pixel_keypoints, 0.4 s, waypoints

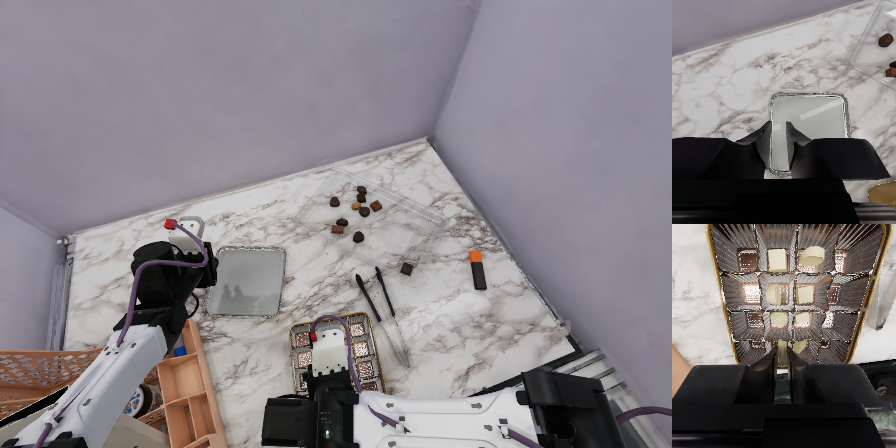R -8 331 611, -8 7 99, 98 -16 9, 12. L -297 85 725, 1 -44 90, 100 1 -1, 26. Camera 756, -1 -52 -85

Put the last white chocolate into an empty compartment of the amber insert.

R500804502483755500506747503 L351604500385554499363554500
